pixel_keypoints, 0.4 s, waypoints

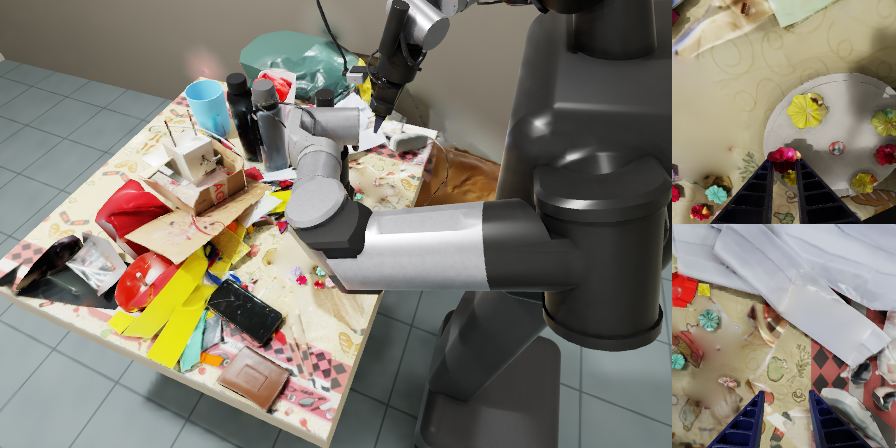R 105 -250 981, -24 52 82, 36 -74 57, 34. L -11 9 886, 1 61 79, 84 -44 32, 18. Camera 746, -1 -62 -79

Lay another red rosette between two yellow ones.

R558297500538364498544344502 L494457513499506509491512514
